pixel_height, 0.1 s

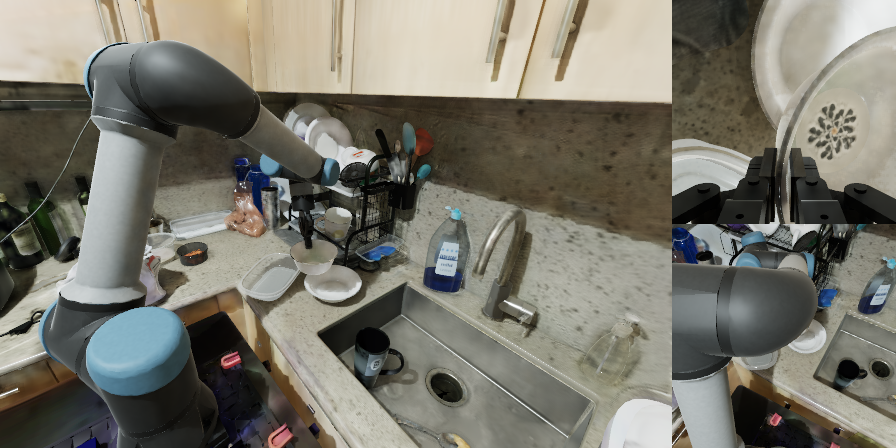R -78 445 803, 15 91 -38, 33 -41 -85, 7. Camera 579, 1 42 91, 100 -3 0

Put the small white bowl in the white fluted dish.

R324246136498488499494
